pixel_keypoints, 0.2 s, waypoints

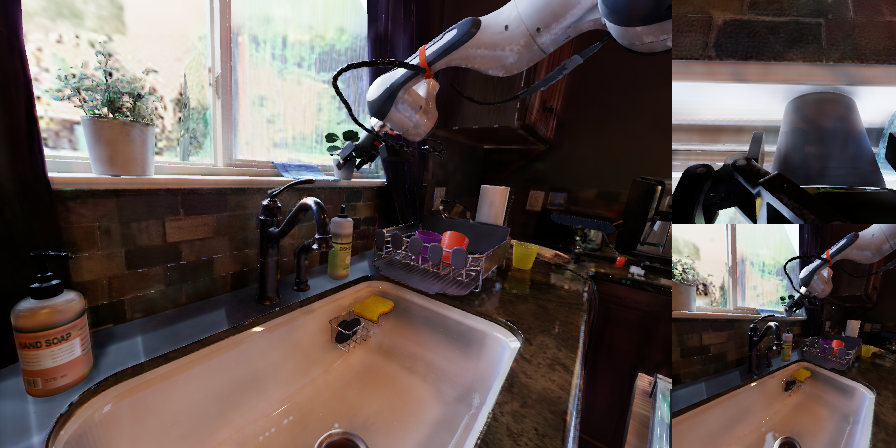R 37 -180 884, -56 54 63, -69 12 -72, 88. Camera 315, 6 -98 -21

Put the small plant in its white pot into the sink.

R532377509520419506498417507
